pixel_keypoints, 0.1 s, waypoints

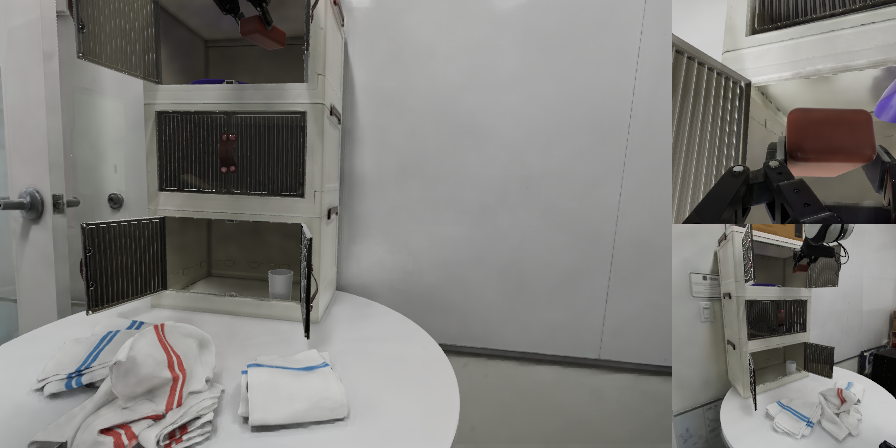R -168 -424 703, 34 52 78, -89 -11 45, 56. Camera 347, 3 -99 -12

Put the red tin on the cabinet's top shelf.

R396142550435224559423227531
